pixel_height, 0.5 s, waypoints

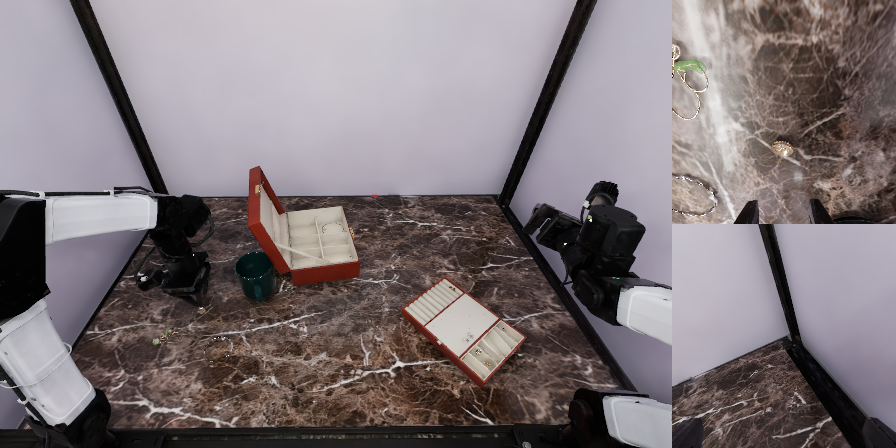R 464 429 523, 31 18 93, 90 25 -35, 96. L -309 595 454, 7 100 -3, -1 3 100, 30. Camera 652, 0 65 76, 100 0 0

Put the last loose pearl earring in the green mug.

R561219223500500500500 L197303037503500507501
